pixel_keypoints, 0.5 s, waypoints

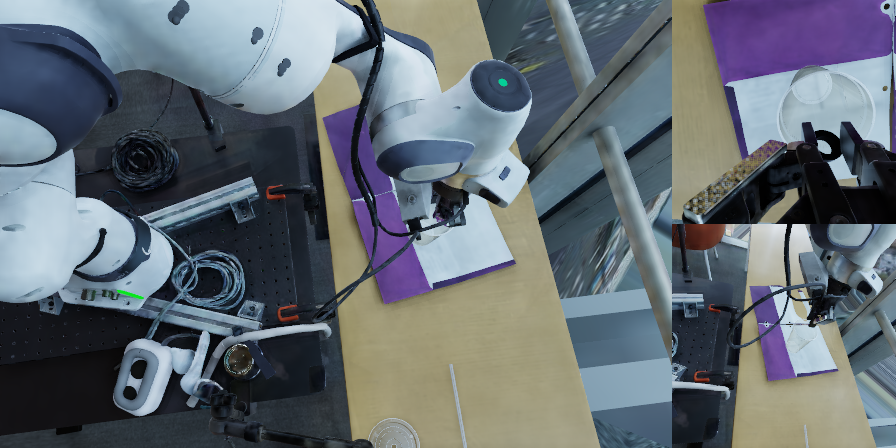R 183 -31 786, 2 34 94, -14 -93 33, 24. Camera 913, 0 -32 -95

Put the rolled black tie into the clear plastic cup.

R616434521601481524598467513
